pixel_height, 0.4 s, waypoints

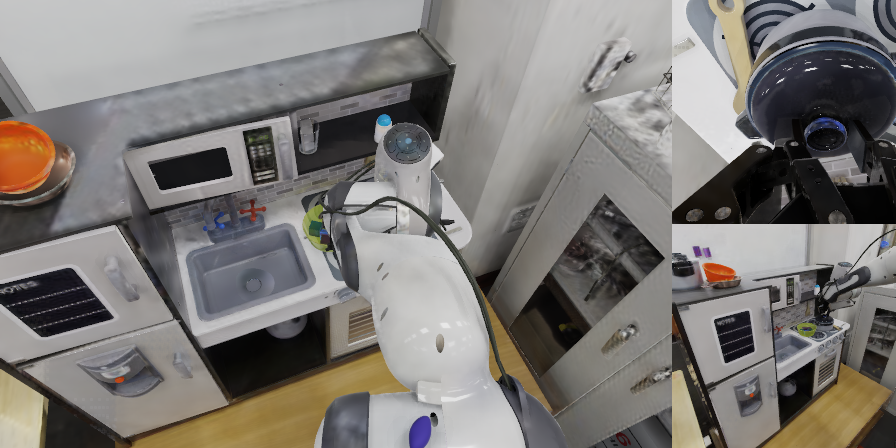R 116 774 655, 4 90 43, -100 3 3, 37. Camera 867, -1 79 61, 100 1 0

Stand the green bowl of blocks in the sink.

R392200112500500500509
